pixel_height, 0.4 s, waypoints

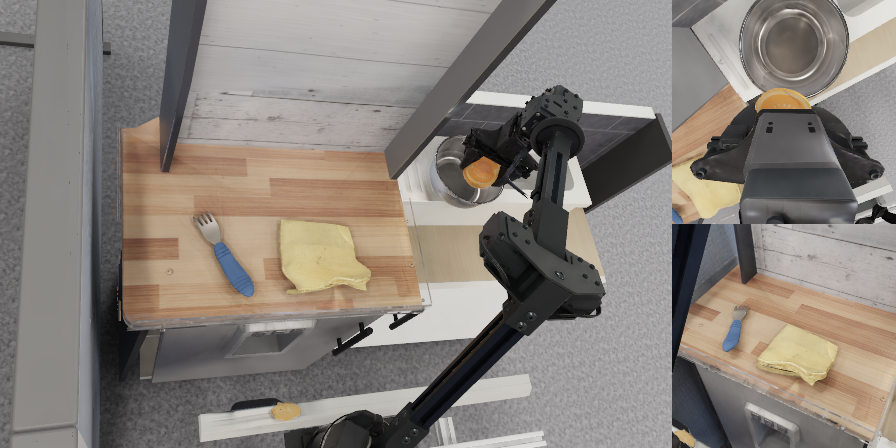R 418 598 410, 0 100 1, 93 0 -37, 43. Camera 720, 29 86 42, 95 -32 0

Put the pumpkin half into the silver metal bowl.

R478164068498500500457
